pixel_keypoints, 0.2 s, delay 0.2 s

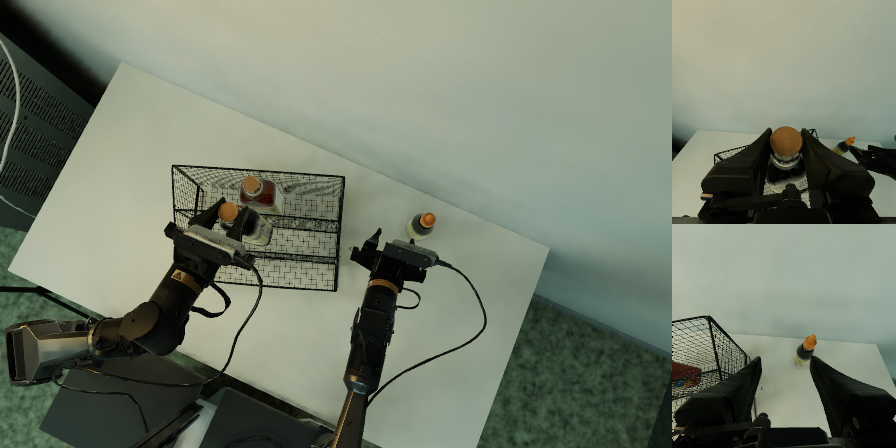R 115 32 1005, 24 -61 75, 95 31 -4, 61. L -166 -22 814, 37 -78 51, 92 37 -9, 32. Camera 1250, 0 -14 -99

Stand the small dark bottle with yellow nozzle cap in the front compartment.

R571582520559513522599536521 L364574539405488539394482535
